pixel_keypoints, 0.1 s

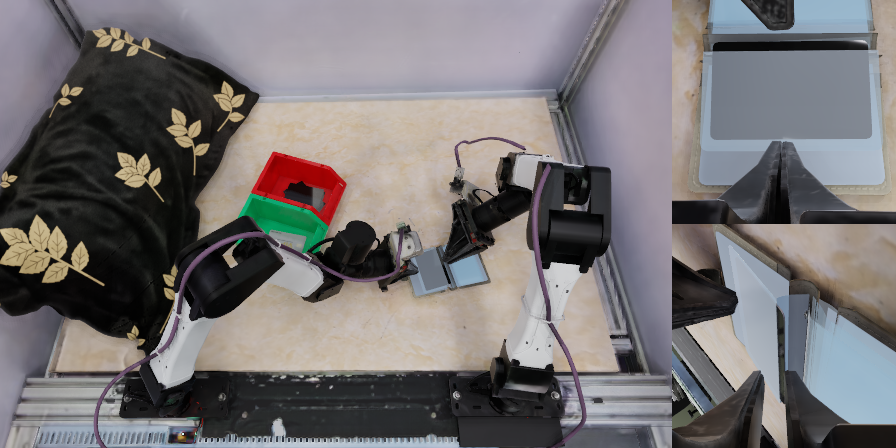R 237 65 1009, -71 47 52, 67 25 70, 12. L 163 95 1009, 92 -2 38, 22 84 -49, 0. Camera 953, -4 -49 -87

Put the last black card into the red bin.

R658508511606549510612553505 L526573501579576501575560504
